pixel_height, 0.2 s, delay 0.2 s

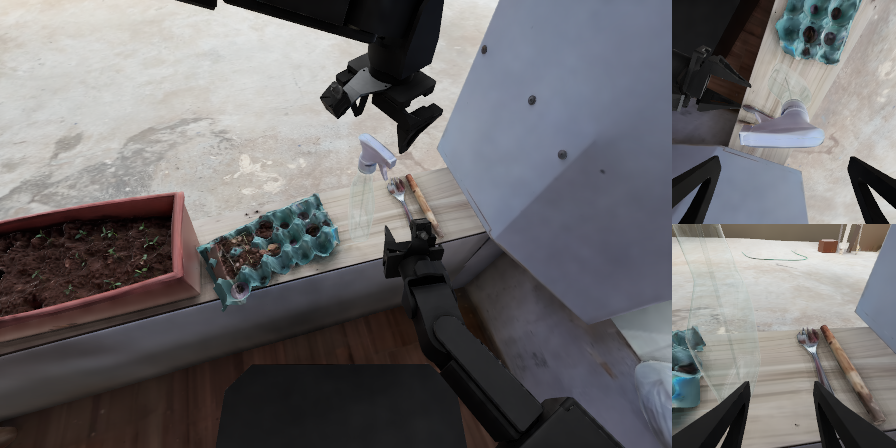R 134 521 296, -13 28 95, 99 -2 14, 49. L 73 318 361, 0 100 1, -63 -1 78, 99. Base. Camera 624, 1 86 51, 100 -1 0

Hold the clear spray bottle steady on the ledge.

R380231110522504504502 L381127306500500500500 B500500500
